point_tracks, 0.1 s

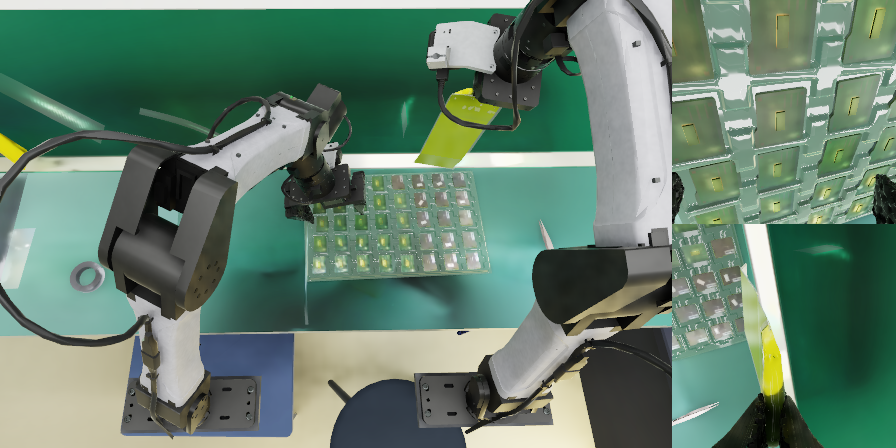R 199 -177 551, -4 9 100, 16 -98 10, 8. L -1 -21 746, 30 50 81, 95 -16 -26, 94. Camera 722, 1 -36 -93
0: (529.6, 44.6, 0.432)
1: (483.2, 101.9, 0.550)
2: (485.8, 81.8, 0.552)
10: (312.1, 173.1, 0.648)
11: (366.0, 207.1, 0.731)
12: (306.1, 217.8, 0.760)

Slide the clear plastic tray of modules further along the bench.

0: (529.5, 44.6, 0.432)
1: (483.5, 99.0, 0.550)
2: (485.4, 84.8, 0.552)
10: (300.7, 173.8, 0.651)
11: (350.2, 208.9, 0.742)
12: (289.6, 217.2, 0.762)
